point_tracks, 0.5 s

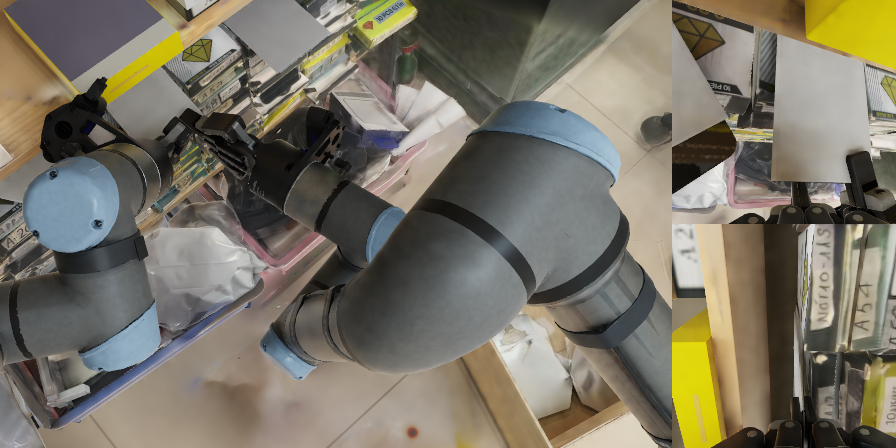R -183 -132 949, -83 -51 21, 0 39 92, 5. L -207 -85 934, 7 -23 97, 64 -74 -22, 0. Camera 1556, 0 -39 -92
0: (268.5, 166.5, 0.923)
1: (189.7, 114.9, 0.938)
2: (193.2, 125.0, 0.961)
10: (139.2, 171.5, 0.817)
11: (174.9, 150.0, 0.932)
12: (165.4, 162.2, 0.936)

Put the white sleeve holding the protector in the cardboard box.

0: (268.4, 166.7, 0.924)
1: (190.1, 115.8, 0.940)
2: (192.9, 124.1, 0.959)
10: (136.2, 173.5, 0.808)
11: (172.6, 151.4, 0.923)
12: (162.9, 163.9, 0.927)
